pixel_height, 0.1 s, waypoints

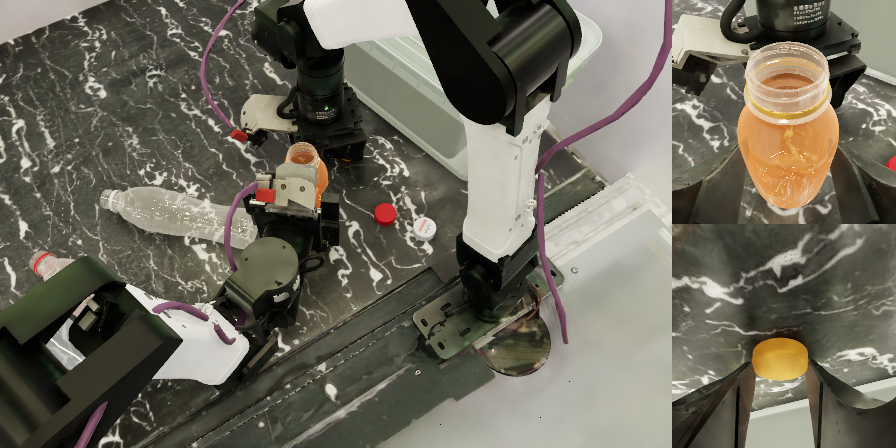R 16 689 495, 0 100 0, -22 0 98, 38. L -42 637 392, 16 0 99, 99 0 -16, 57. Camera 705, 0 88 47, 100 0 0

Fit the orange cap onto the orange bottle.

R348136036500500501493 L305186067501500501490
